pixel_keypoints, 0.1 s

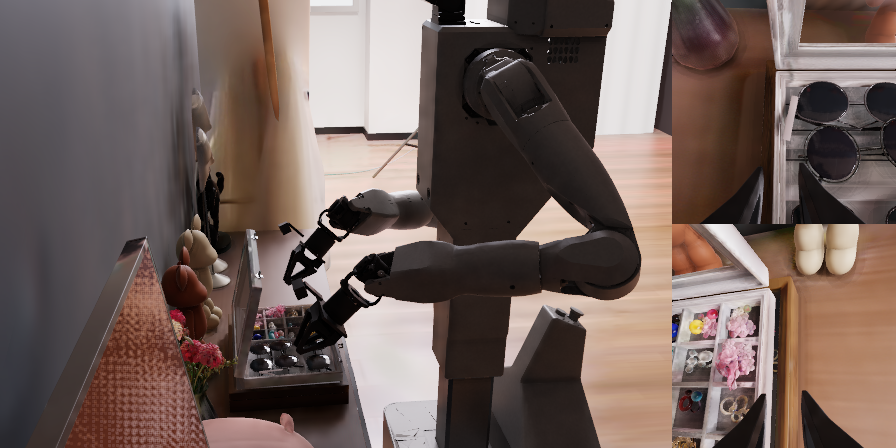R -114 134 1903, -65 76 -5, -16 -8 98, 22. L -71 245 1574, -71 69 14, -14 -33 93, 22. Camera 900, 0 -94 -34

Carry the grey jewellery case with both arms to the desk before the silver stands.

R485535495454593493453589497 L504630502462681504464699501
